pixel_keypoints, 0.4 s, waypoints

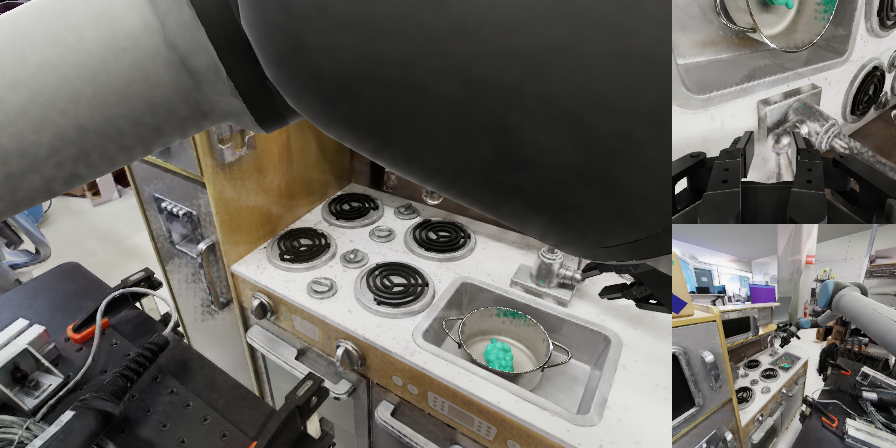R 380 81 634, -24 30 93, -66 -75 7, 31. Camera 507, -5 -83 -55

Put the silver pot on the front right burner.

R755580469729689406701642454
